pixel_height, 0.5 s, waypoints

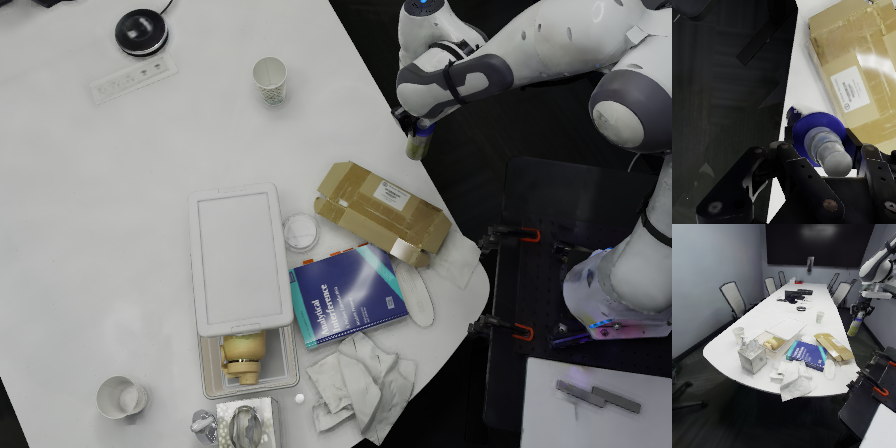R 185 1257 631, 11 98 -18, -84 0 -54, 50. Camera 1483, 0 95 31, 100 0 0

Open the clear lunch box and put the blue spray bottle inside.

R409139264500500500460
